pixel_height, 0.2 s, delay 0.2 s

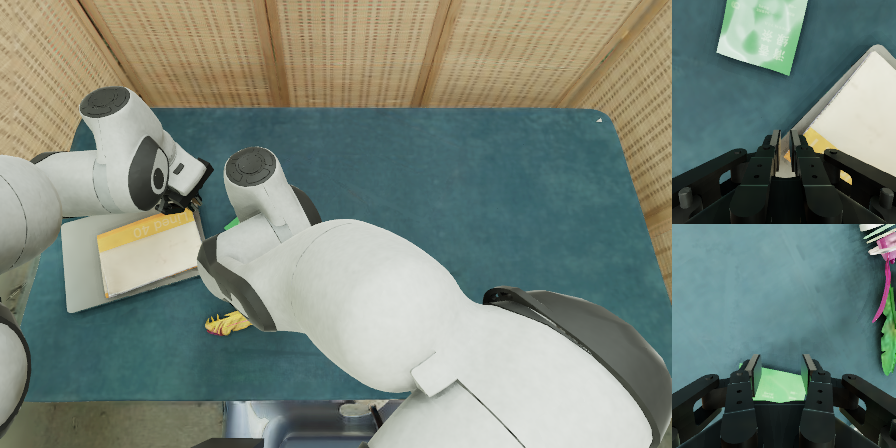R -129 792 274, -5 100 1, -50 -2 -86, 37. L -304 777 362, 5 100 -1, -49 1 -87, 10. Camera 851, 1 93 37, 100 -1 0

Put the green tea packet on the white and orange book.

R273245046503519501499 L216201057498520499501
